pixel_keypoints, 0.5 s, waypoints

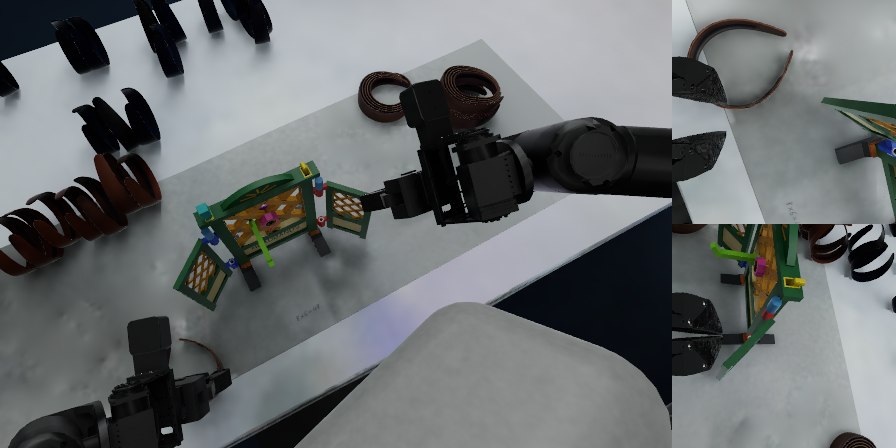R 52 -38 671, -44 4 90, 85 -30 43, 0. L -222 276 733, 9 10 99, 98 -20 -7, 27. Camera 872, 0 -38 -93

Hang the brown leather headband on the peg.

R574454500 L355751526393725524364730518
